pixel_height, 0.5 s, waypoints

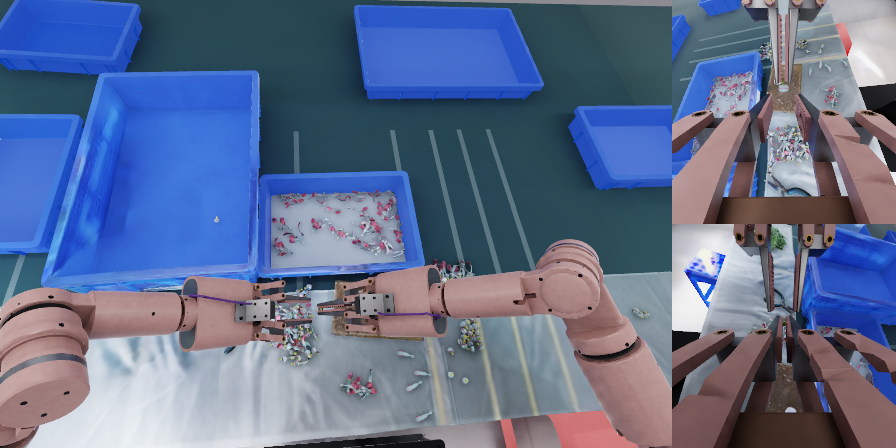R 23 562 119, -71 70 8, -7 -18 98, 3. L -21 569 117, 70 70 17, 7 17 -98, 25. Camera 755, 6 90 43, 100 -6 0

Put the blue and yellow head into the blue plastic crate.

R328309193500500500497 L312311179500499500501
